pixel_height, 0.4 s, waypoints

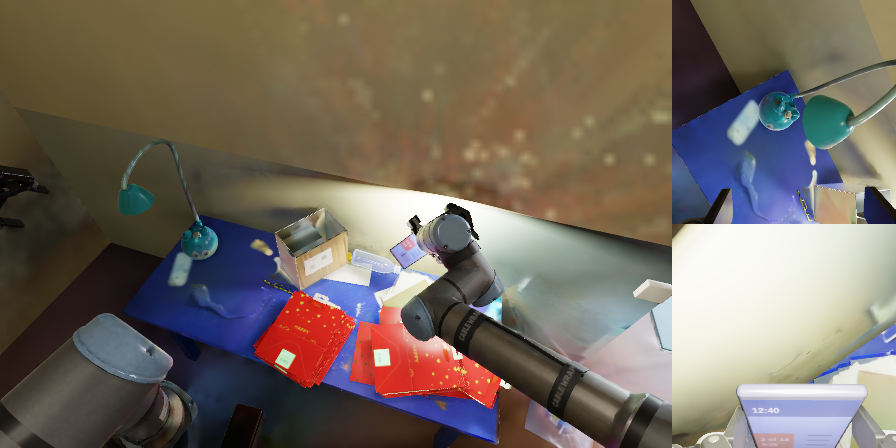R 245 775 650, 7 80 60, 60 44 -66, 74. L -633 531 539, 25 79 56, 64 -57 51, 88. Camera 1039, 0 73 68, 100 0 0

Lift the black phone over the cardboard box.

R391238317504536541460 L035207508500500500499
